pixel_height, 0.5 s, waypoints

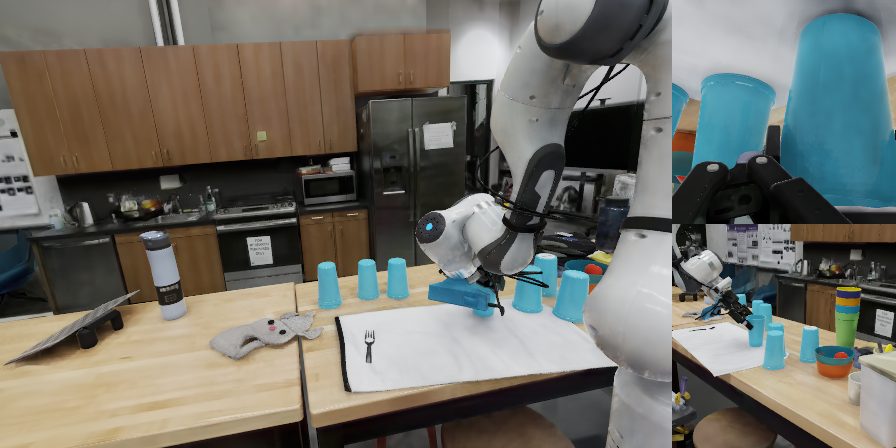R 359 412 798, 55 68 49, -71 8 70, 67. Camera 494, -2 25 97, 100 9 0

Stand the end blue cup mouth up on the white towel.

R484288082500500499460
